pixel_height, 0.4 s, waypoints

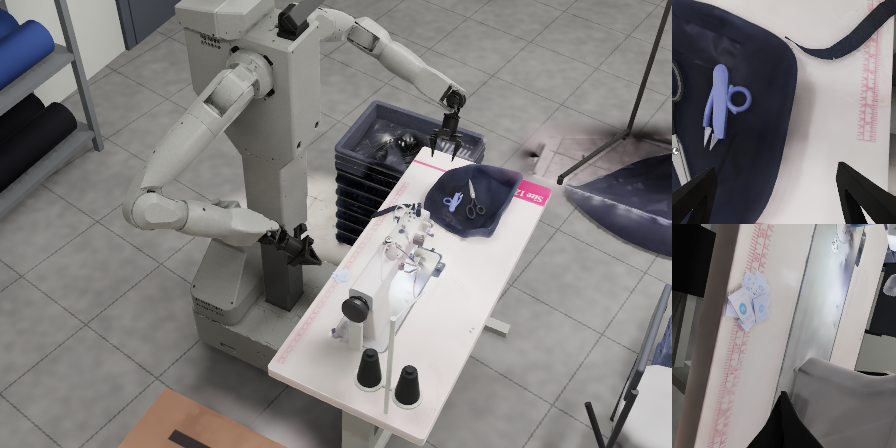R -58 2059 1837, 77 64 -3, 64 -77 -8, 0. L 391 2018 2316, -20 82 -53, -94 0 35, 72. Base. Camera 2166, 0 72 70, 100 0 0

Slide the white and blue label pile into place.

R318262107500500500500 L443157148500499500501 B500500499
